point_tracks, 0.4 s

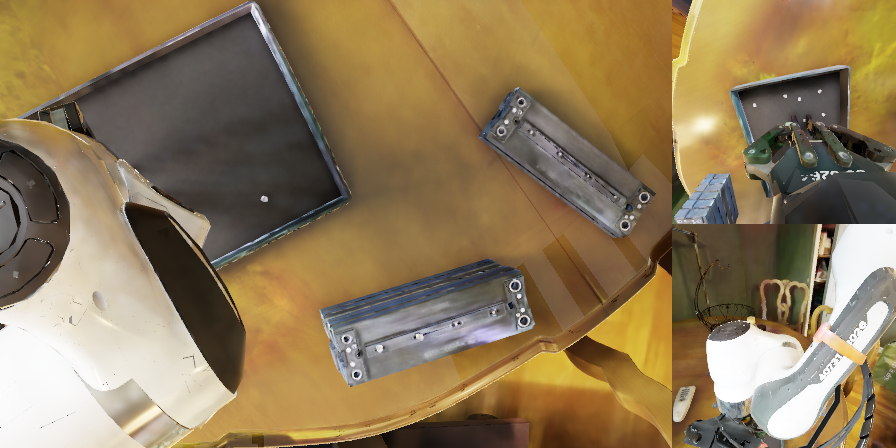R -195 -29 631, -17 -8 98, -28 -95 -13, 22. Camera 681, 15 9 -98
0: (77.9, 196.9, 0.513)
1: (109.4, 213.8, 0.634)
2: (93.2, 165.4, 0.628)

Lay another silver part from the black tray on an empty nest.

0: (78.9, 181.4, 0.520)
1: (113.5, 201.0, 0.641)
2: (98.2, 153.5, 0.636)
